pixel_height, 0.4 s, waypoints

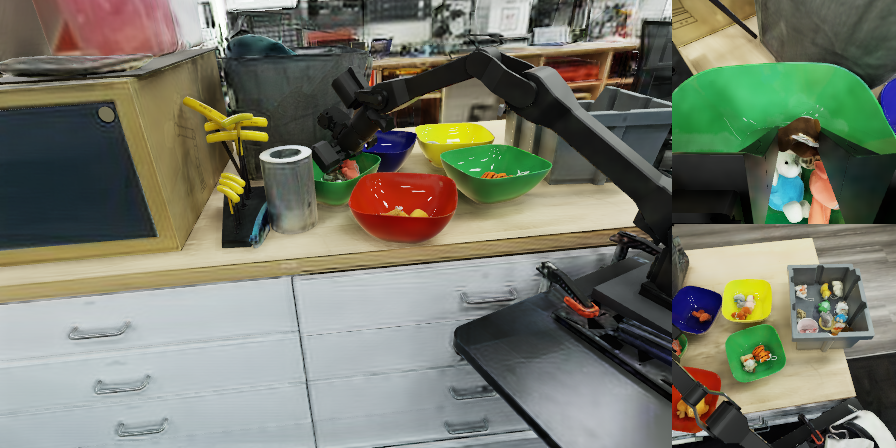R -33 308 859, -53 69 49, 64 -5 77, 30. Camera 387, -3 48 87, 100 6 0

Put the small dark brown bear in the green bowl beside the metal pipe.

R330163079501500501532
